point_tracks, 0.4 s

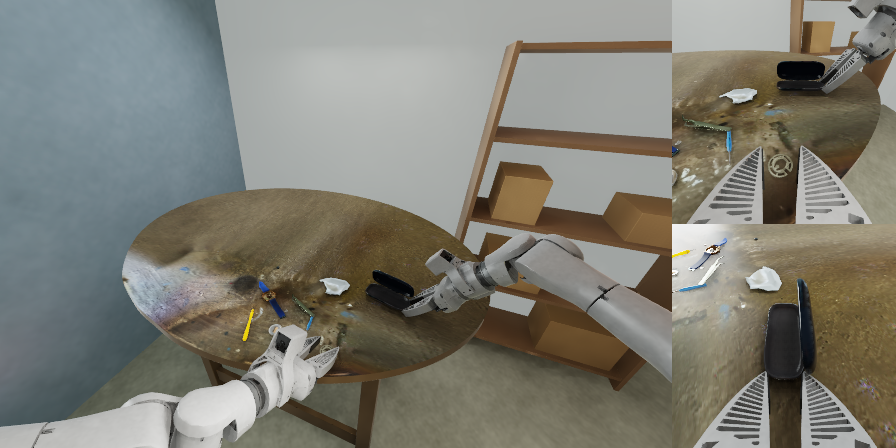R 215 237 777, -50 51 70, 59 -39 71, 41. L -25 296 653, 46 8 88, 84 27 -46, 45. Base. Camera 609, 1 -87 -50
0: (443.4, 292.8, 0.693)
1: (406.7, 313.5, 0.756)
2: (415.1, 300.5, 0.799)
10: (295.9, 366.4, 0.547)
11: (336.9, 353.8, 0.637)
12: (314.5, 340.7, 0.668)
base: (0.000, 0.000, 0.000)

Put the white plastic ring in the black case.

0: (443.4, 292.8, 0.693)
1: (407.1, 312.8, 0.758)
2: (414.7, 301.1, 0.796)
10: (293.7, 369.2, 0.548)
11: (335.3, 356.4, 0.638)
12: (312.4, 342.7, 0.669)
